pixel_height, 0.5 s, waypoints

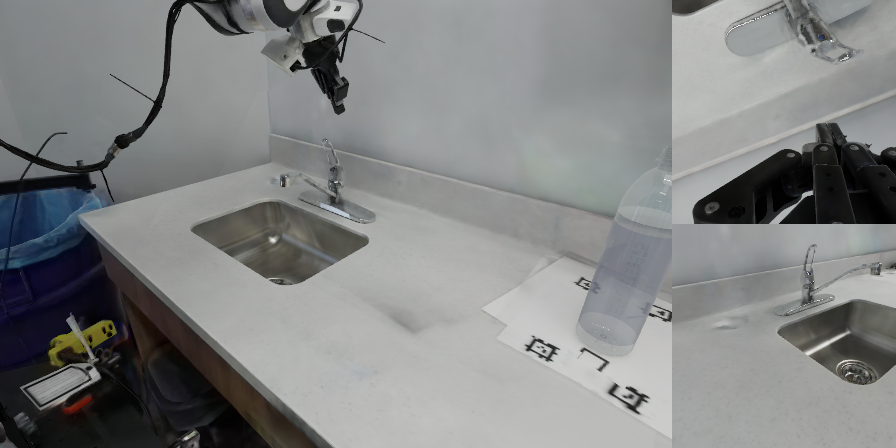R 6 140 870, 28 89 36, -47 -20 86, 0. Camera 404, 0 44 90, 100 0 0

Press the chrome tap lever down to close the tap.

R335127210490474483500
